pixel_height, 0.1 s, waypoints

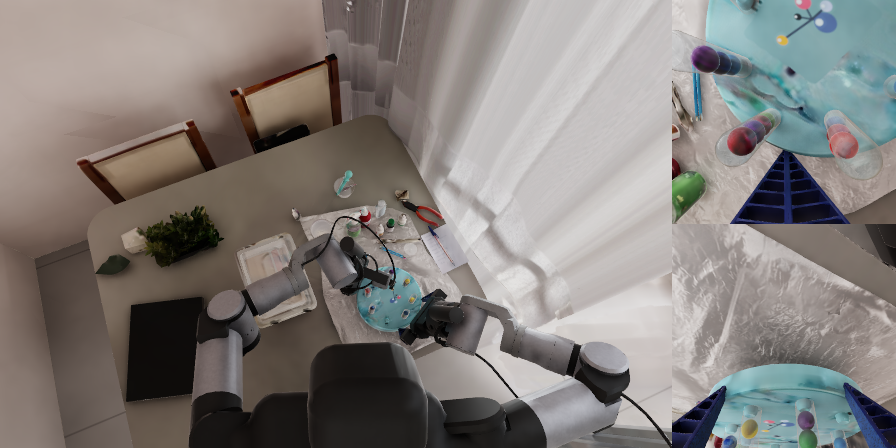R 189 1276 234, -24 95 20, -64 1 -77, 103. L 48 1276 341, 31 95 8, -34 18 -92, 2. Camera 1330, -2 93 37, 100 2 0

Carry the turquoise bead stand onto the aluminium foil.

R408313052502500503500 L366281046498502497501
